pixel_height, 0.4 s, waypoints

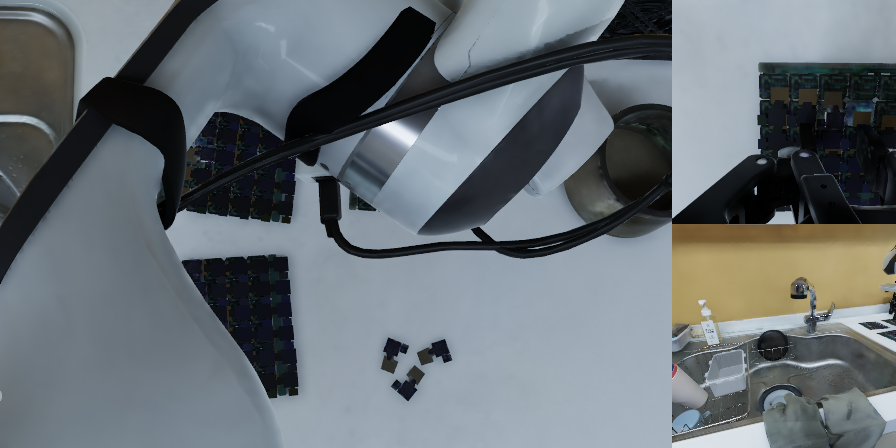R 142 675 223, 0 100 1, 5 -1 100, 30. Camera 699, 12 97 23, 99 -12 0

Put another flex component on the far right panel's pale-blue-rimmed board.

R456324040499464500499
